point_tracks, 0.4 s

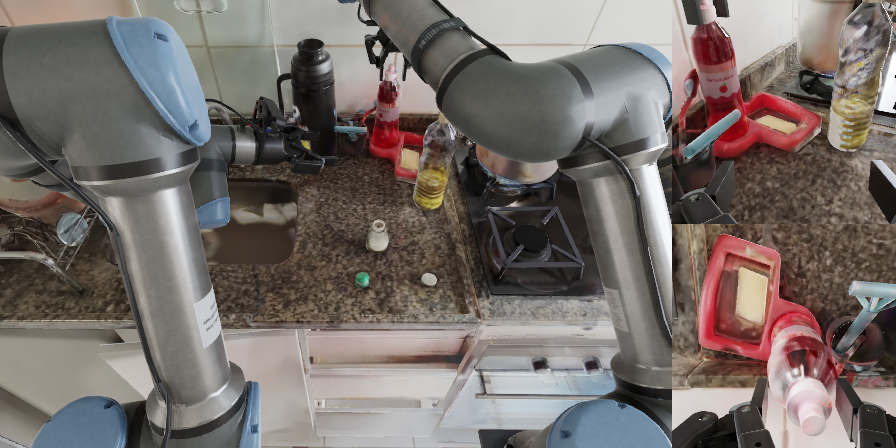R 133 -350 993, 1 65 76, -100 0 2, 48. L -20 -165 920, 87 -6 50, 40 70 -60, 87. Camera 758, -1 -65 -76
0: (397.6, 23.9, 0.902)
1: (407.0, 75.3, 0.993)
2: (378.1, 75.4, 0.994)
10: (275.4, 147.0, 0.860)
11: (336.7, 163.4, 0.888)
12: (317.9, 134.5, 0.952)

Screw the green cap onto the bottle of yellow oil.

0: (398.9, 12.9, 0.883)
1: (408.4, 66.3, 0.974)
2: (378.8, 66.4, 0.975)
10: (275.5, 147.1, 0.860)
11: (336.8, 163.6, 0.888)
12: (317.9, 134.5, 0.952)
